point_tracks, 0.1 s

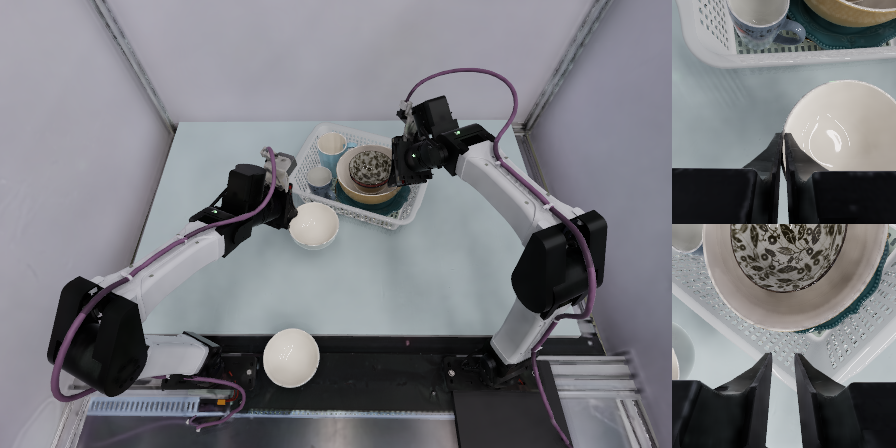R 138 -102 835, -35 0 94, 93 -8 35, 19. L -102 -31 844, 46 -27 84, 87 31 -38, 4. Camera 856, -2 -51 -86
0: (425.3, 173.7, 0.723)
1: (387.8, 180.7, 0.829)
2: (402.7, 180.0, 0.842)
10: (260.0, 224.6, 0.743)
11: (297.0, 212.1, 0.839)
12: (288.6, 209.1, 0.848)

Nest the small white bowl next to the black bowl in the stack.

0: (416.9, 189.8, 0.714)
1: (379.7, 192.3, 0.819)
2: (395.0, 191.2, 0.833)
10: (253.9, 208.9, 0.710)
11: (293.9, 197.0, 0.805)
12: (286.7, 194.3, 0.813)
